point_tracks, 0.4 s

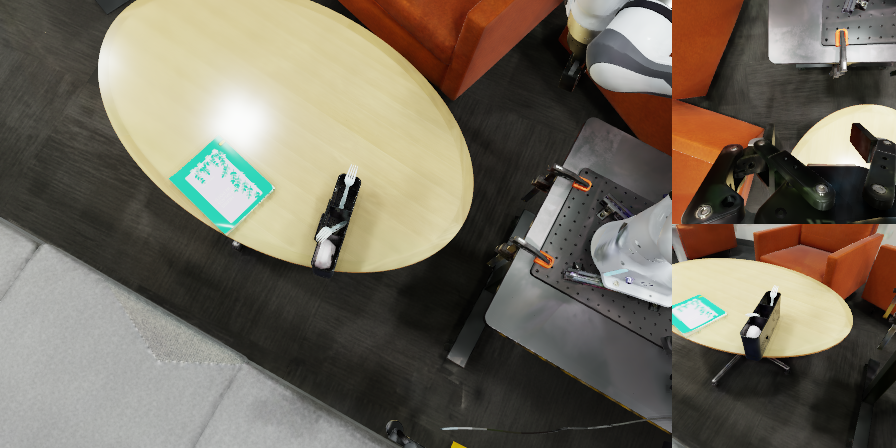R 480 -306 1118, 25 21 94, -50 87 -6, 80. Camera 1487, 0 -27 -96
0: (589.2, 37.7, 1.004)
1: (590.5, 48.3, 1.121)
2: (566.9, 91.0, 1.114)

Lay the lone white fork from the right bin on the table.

0: (553.0, 58.7, 1.041)
1: (559.1, 67.5, 1.157)
2: (528.4, 105.0, 1.156)
